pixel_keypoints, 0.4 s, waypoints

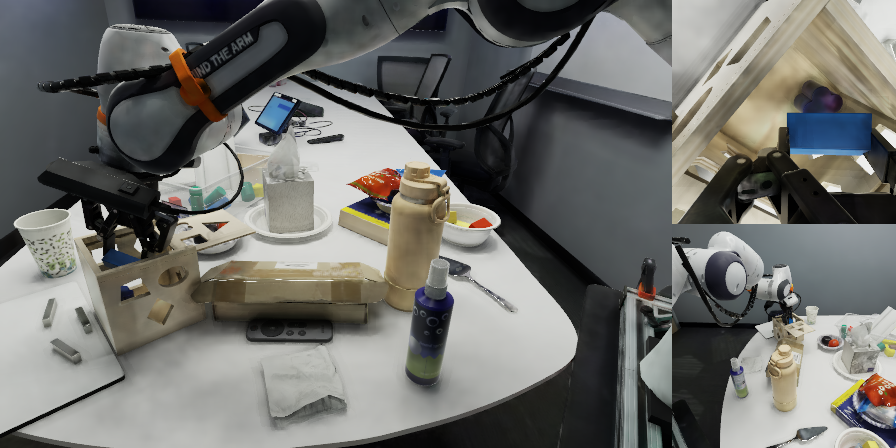R -335 53 638, -29 84 45, -95 -32 -1, 58. Camera 450, 3 -90 -44

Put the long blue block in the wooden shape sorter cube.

R295452502301555500278543500
